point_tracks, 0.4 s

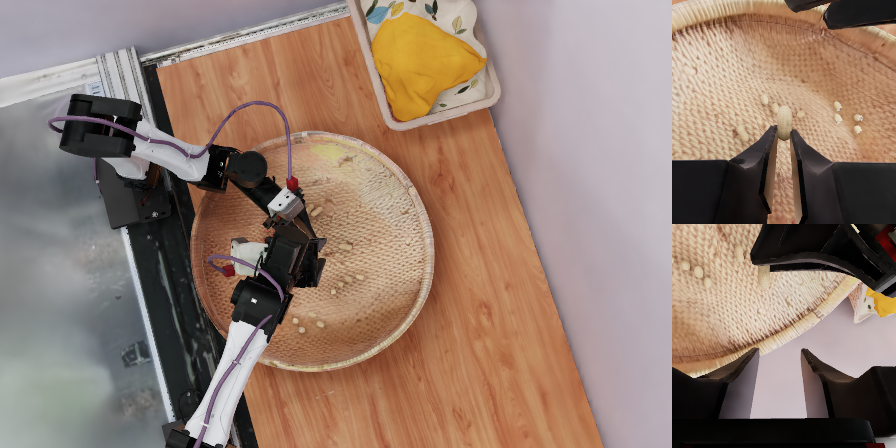R -34 52 1273, 20 -31 93, 4 -95 -32, 36. L -52 30 1361, 74 67 6, -64 72 -27, 12. Camera 1493, 2 -16 -99
0: (302.4, 276.2, 1.162)
1: (317.5, 265.7, 1.282)
2: (318.5, 237.6, 1.264)
10: (265.0, 198.3, 1.354)
11: (304.7, 244.7, 1.357)
12: (315.0, 233.1, 1.365)

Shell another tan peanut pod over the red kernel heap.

0: (301.6, 270.5, 1.177)
1: (316.4, 261.2, 1.298)
2: (315.2, 233.1, 1.281)
10: (269.2, 192.4, 1.340)
11: (307.0, 240.5, 1.328)
12: (317.1, 230.7, 1.332)
